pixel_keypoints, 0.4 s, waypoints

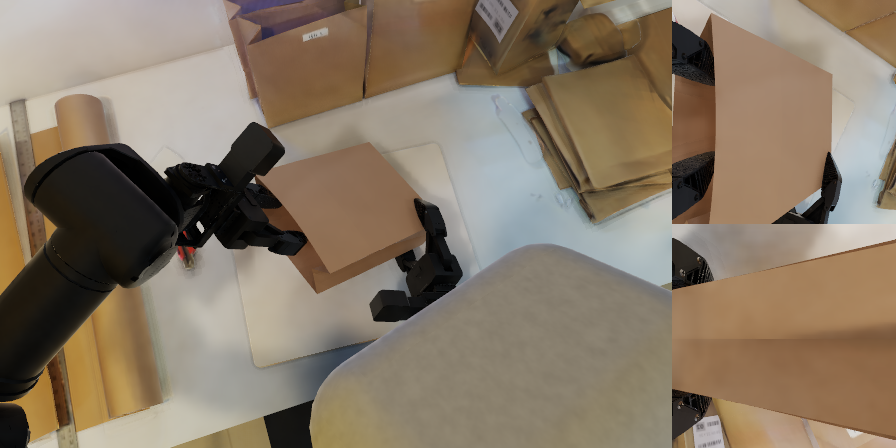R 131 -19 867, -22 -77 60, 36 -63 -69, 69. L -71 -5 755, 48 6 87, 58 72 -37, 67. Camera 909, 0 -27 -96

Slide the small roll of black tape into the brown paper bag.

R593565499565496483576471516 L397489483464529484433467487
